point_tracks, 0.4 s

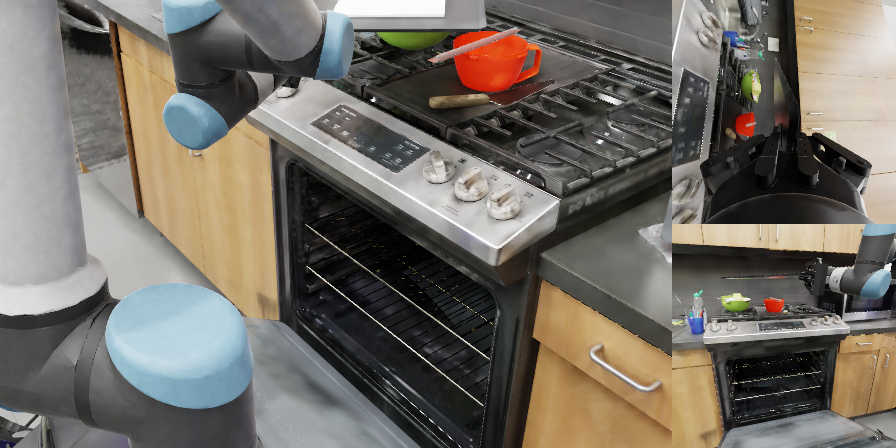R -41 -291 1139, 48 -58 66, -11 -79 -61, 7. Camera 649, 0 -85 -52
0: (264.8, 63.2, 1.060)
1: (309.6, 36.1, 1.148)
2: (307.2, 18.6, 1.131)

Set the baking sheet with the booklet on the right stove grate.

0: (321.5, 62.8, 1.088)
1: (390.5, 43.0, 1.140)
2: (389.2, 30.0, 1.129)
